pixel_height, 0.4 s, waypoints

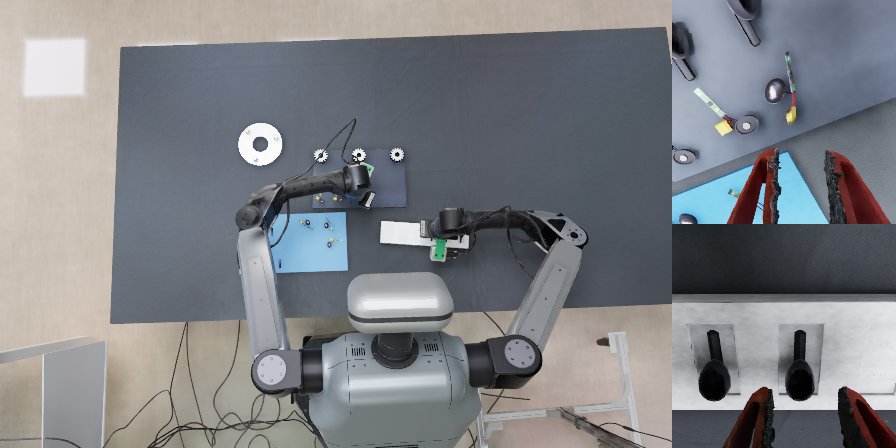R 295 1436 170, -1 100 0, -100 -1 6, 28. L 53 1408 265, 0 100 0, 91 0 -42, 20. Camera 1482, 0 99 13, 100 0 0

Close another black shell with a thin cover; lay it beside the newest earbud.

R434231046500500500501 L309209046499470500501
